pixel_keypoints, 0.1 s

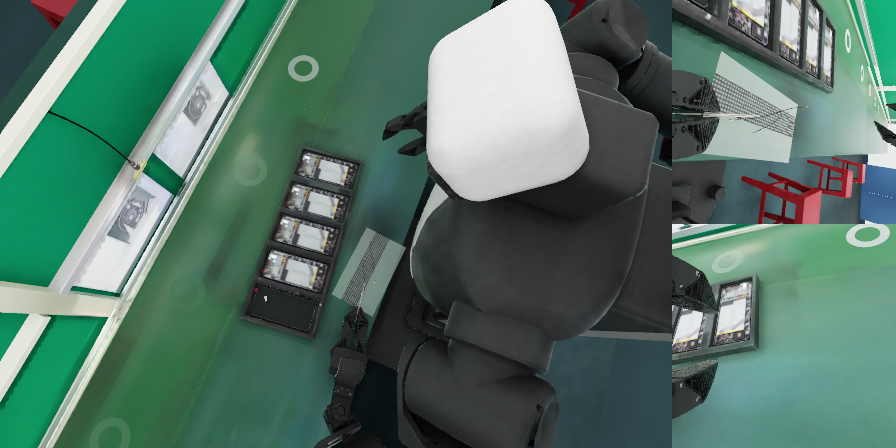R 142 -199 892, -52 16 84, 77 51 38, 48. L 56 222 911, 21 -73 65, 97 23 -6, 3. Camera 959, 0 -26 -97

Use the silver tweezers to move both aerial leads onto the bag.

R591353500546368498567394502 L513698504524631503519629503
